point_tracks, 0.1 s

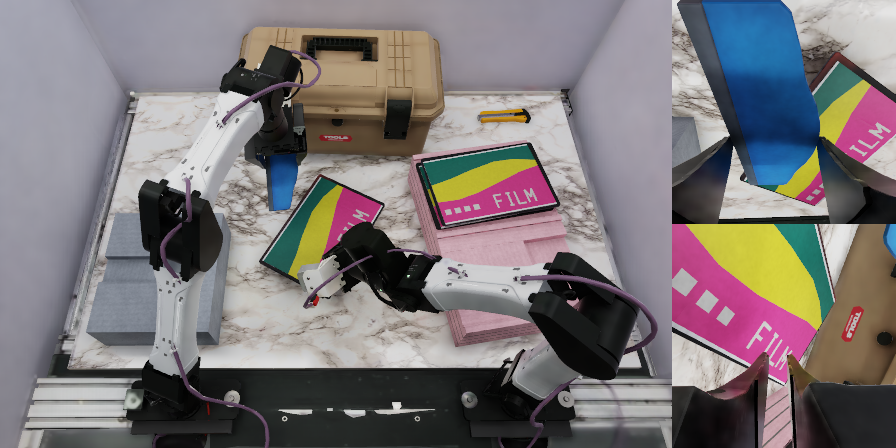R 21 37 959, -54 -19 82, -30 -87 -40, 16. L -110 -131 984, 4 16 99, 99 -10 -2, 65. Camera 960, 0 -49 -87
0: (385.2, 257.5, 0.861)
1: (349.5, 250.5, 0.967)
2: (344.1, 234.7, 0.952)
10: (271.0, 138.9, 0.865)
11: (302.1, 156.4, 0.983)
12: (259.8, 160.8, 0.984)

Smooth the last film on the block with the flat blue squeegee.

0: (405.6, 218.7, 0.837)
1: (364.3, 212.8, 0.940)
2: (364.5, 188.7, 0.923)
10: (235.7, 134.2, 0.849)
11: (265.0, 164.5, 0.963)
12: (234.3, 151.3, 0.970)
